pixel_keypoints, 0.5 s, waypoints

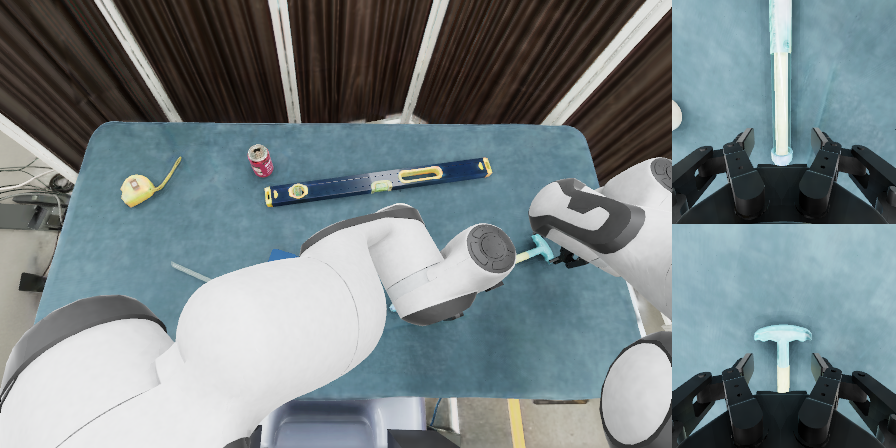R 478 47 823, -1 35 94, 36 88 -33, 62. L 203 147 783, 0 35 94, 36 87 -33, 62. Camera 853, 1 -35 -94

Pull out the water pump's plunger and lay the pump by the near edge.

R737509526697517519712555526 L606587526597626525584581520
